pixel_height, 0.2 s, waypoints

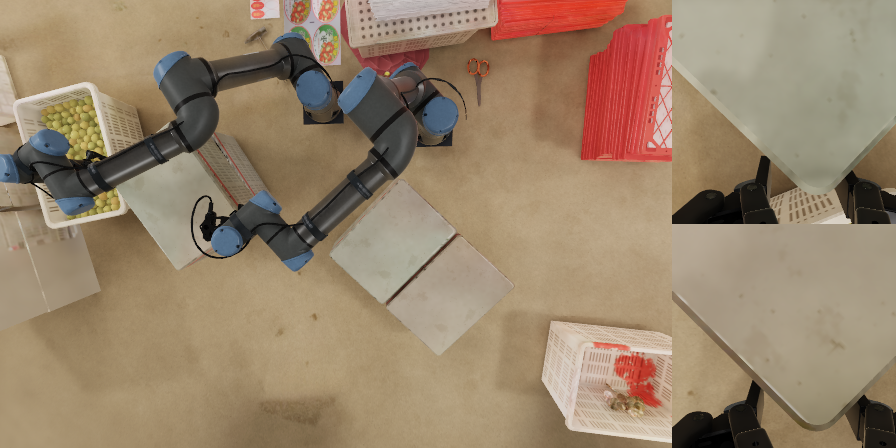R -435 1145 -146, -22 97 4, 16 0 99, 55. L -887 1142 15, 24 97 -3, -18 1 -98, 44. Camera 1617, -11 99 -13, 99 11 0

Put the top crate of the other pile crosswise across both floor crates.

R246220480499497502490 L117177480499496499461
